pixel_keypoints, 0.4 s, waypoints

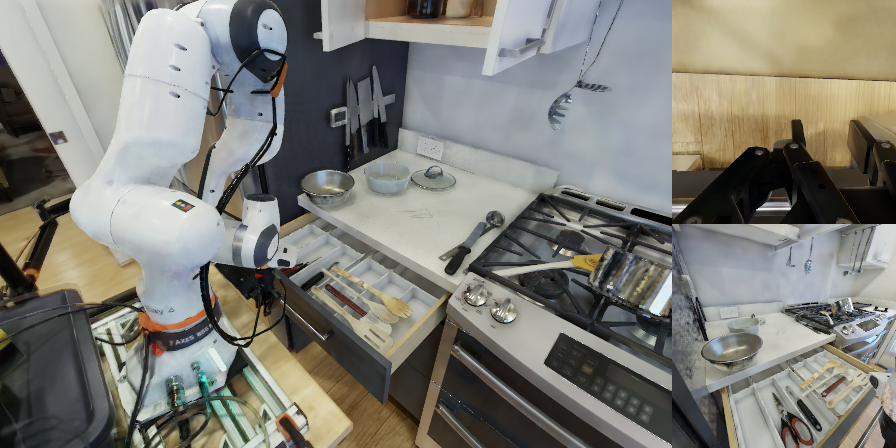R -203 236 921, -9 87 49, -69 -40 60, 37. Camera 637, -2 -82 -58

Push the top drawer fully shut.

R432577514441636513427617518
